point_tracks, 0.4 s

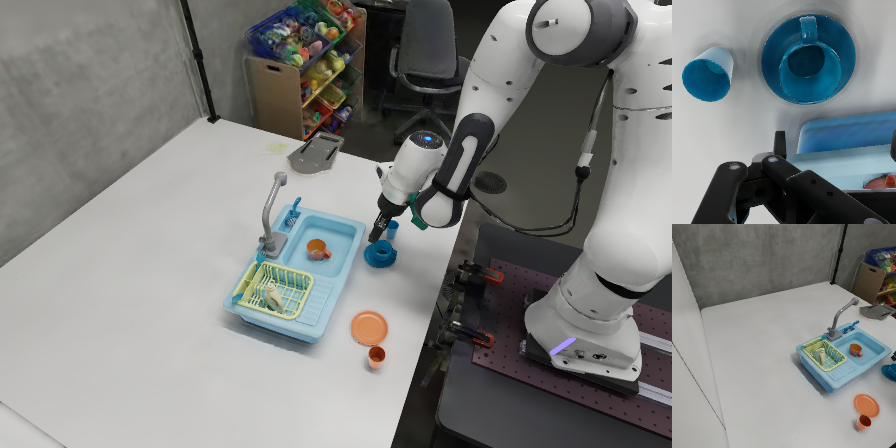R 116 22 1052, -22 59 77, -42 66 -62, 78. Camera 907, 0 -68 -74
0: (391.1, 205.2, 0.959)
1: (382.6, 220.6, 1.082)
2: (370.7, 243.7, 1.021)

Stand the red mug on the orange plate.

0: (342.5, 193.3, 0.915)
1: (349.5, 213.0, 1.037)
2: (328.7, 237.6, 0.974)
